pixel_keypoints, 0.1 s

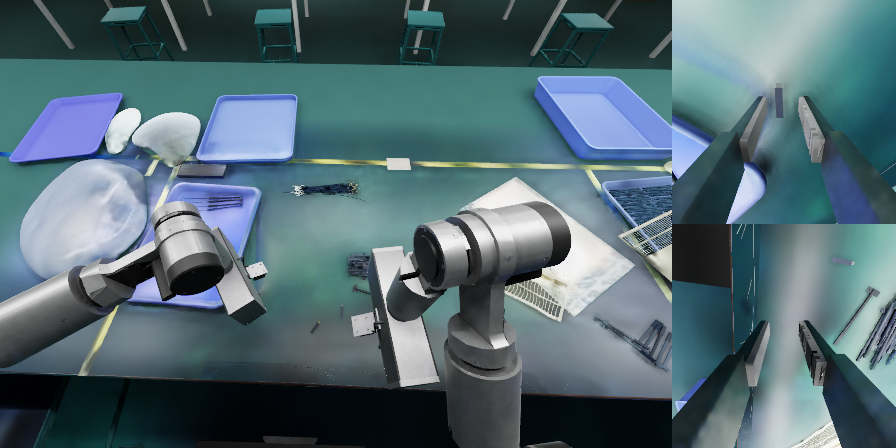R 78 193 461, 0 55 83, -11 -83 55, 24. L -179 160 580, 3 53 85, 55 70 -46, 26. Camera 584, 0 -55 -83

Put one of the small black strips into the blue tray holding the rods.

R557640500547689497542645503 L399580500422620503415599497
